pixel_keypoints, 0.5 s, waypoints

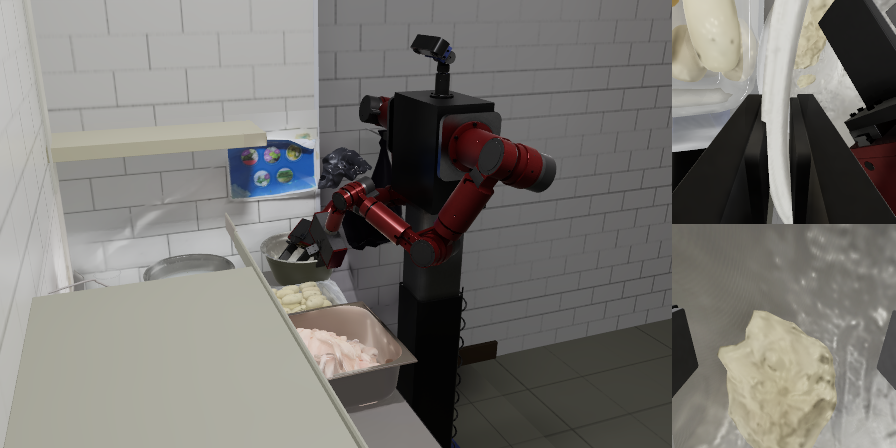R -142 118 1995, -59 77 -26, -58 -18 80, 78. L -49 113 1918, -24 64 73, -39 -75 54, 7. Camera 891, 0 -94 -34

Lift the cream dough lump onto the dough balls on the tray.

R477524502464574502448563502 L493517500483552499485558501
